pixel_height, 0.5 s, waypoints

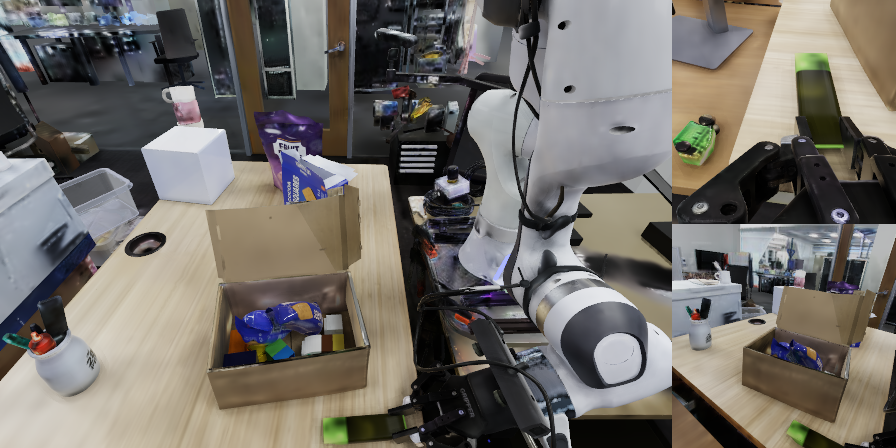R 92 524 212, -90 42 -7, -8 0 100, 27. Camera 537, 0 60 80, 100 0 0

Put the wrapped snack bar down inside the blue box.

R408336196467510511499
